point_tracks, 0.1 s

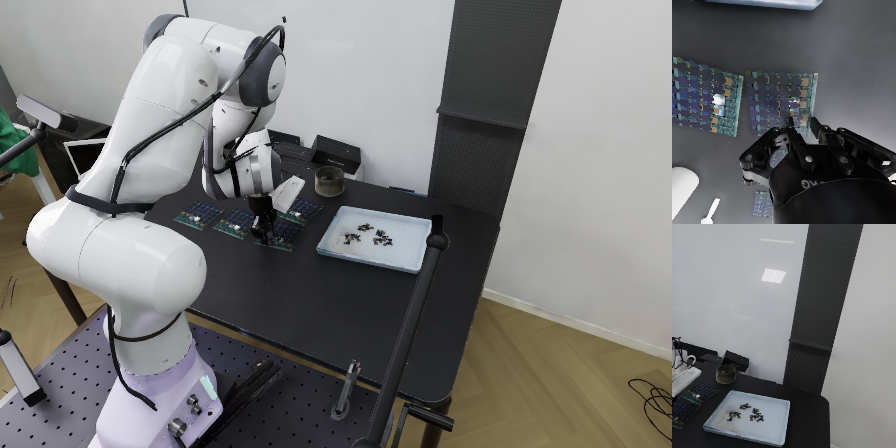R -199 37 1299, 2 78 62, -30 60 -74, 34. Camera 862, -1 -78 -63
0: (262.2, 203.3, 1.224)
1: (270.9, 231.2, 1.320)
2: (263.2, 242.9, 1.279)

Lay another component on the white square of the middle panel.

0: (262.3, 203.0, 1.226)
1: (268.6, 234.5, 1.308)
2: (265.8, 238.8, 1.293)
